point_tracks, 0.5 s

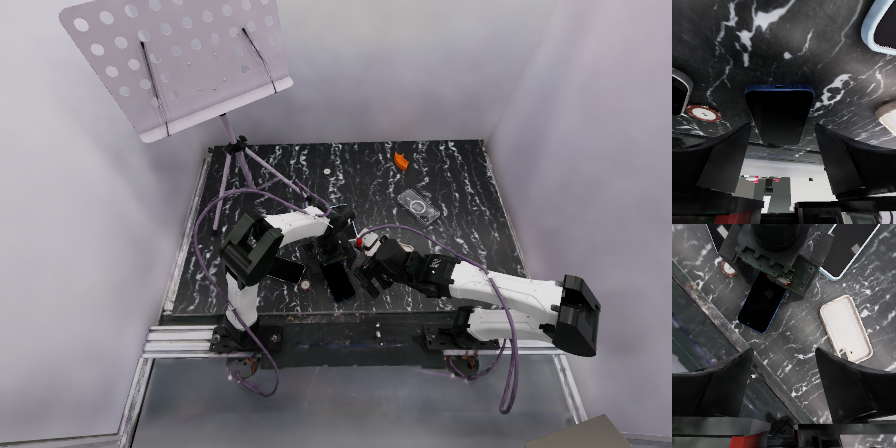R 99 135 885, -53 -2 85, 63 -68 38, 85. L -3 146 1001, 6 57 82, 92 -36 19, 84. Camera 960, -2 -51 -86
0: (401.8, 279.7, 0.783)
1: (360.2, 286.4, 0.865)
2: (382.3, 258.8, 0.905)
10: (332.5, 251.2, 0.903)
11: (350.0, 264.0, 1.011)
12: (319.7, 276.7, 0.991)

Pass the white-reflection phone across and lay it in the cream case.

0: (401.9, 279.7, 0.783)
1: (360.2, 286.6, 0.865)
2: (382.4, 258.9, 0.905)
10: (332.1, 252.1, 0.913)
11: (349.0, 265.6, 1.021)
12: (318.5, 277.6, 1.000)
